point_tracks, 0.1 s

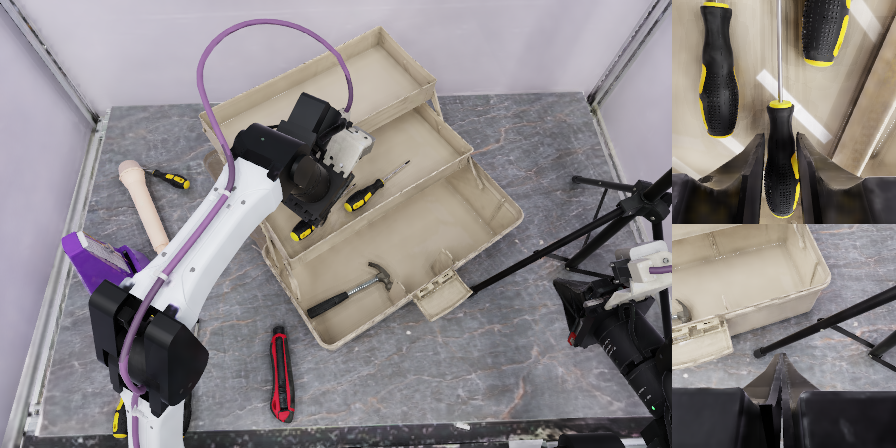R 303 79 623, -25 -67 69, 96 -25 11, 0. L -30 -18 775, 29 15 95, 75 58 -32, 20. Camera 842, -1 -45 -89
0: (623.7, 362.3, 0.540)
1: (555.9, 285.1, 0.622)
2: (569.6, 281.2, 0.625)
10: (290.5, 198.8, 0.662)
11: (326.9, 220.4, 0.769)
12: (309.0, 206.6, 0.782)

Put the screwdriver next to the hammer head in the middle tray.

0: (623.6, 362.3, 0.540)
1: (555.9, 285.1, 0.622)
2: (569.5, 281.2, 0.625)
10: (288.7, 198.4, 0.656)
11: (324.0, 210.9, 0.766)
12: (314.9, 203.9, 0.772)
